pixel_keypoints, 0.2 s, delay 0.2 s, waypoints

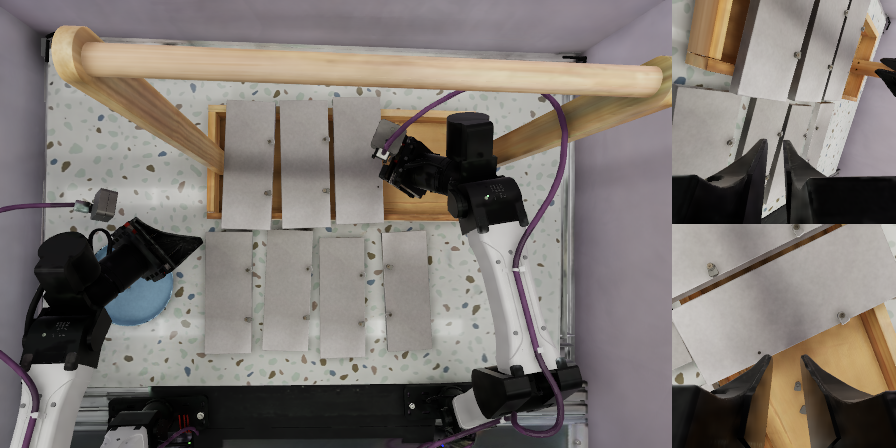R 97 -103 763, -68 -28 68, 40 -92 2, 22. L -250 30 724, 49 -57 66, 65 -27 -71, 14. Camera 900, 5 -1 -100

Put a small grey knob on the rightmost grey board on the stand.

R628442524573442542584413543 L285616493331541530330560517
